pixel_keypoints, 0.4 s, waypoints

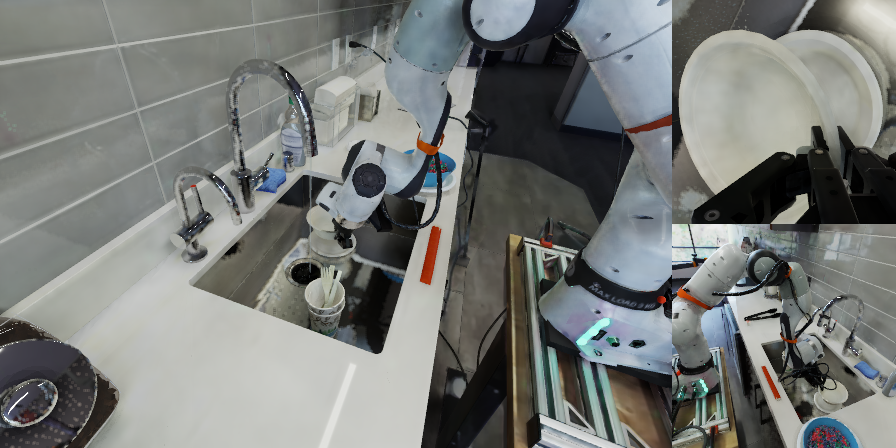R 5 31 960, -19 35 92, 21 93 -31, 12. Camera 685, 6 -80 -60

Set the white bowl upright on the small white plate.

R511498504501514502504525505
